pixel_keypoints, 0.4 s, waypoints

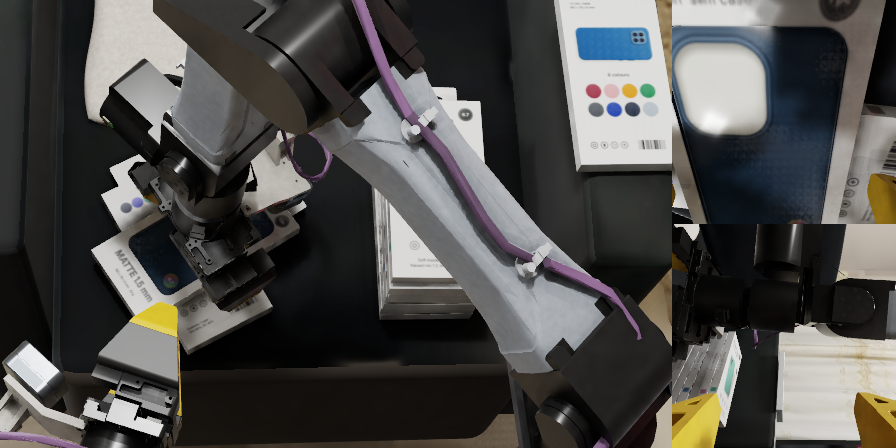R -129 83 1047, 28 -87 40, 8 -39 -92, 67. L -123 15 1269, -15 32 94, 57 80 -19, 92. Camera 1229, 10 -38 -92

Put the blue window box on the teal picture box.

R272877500329693502326635498 L369449502398593502327440503
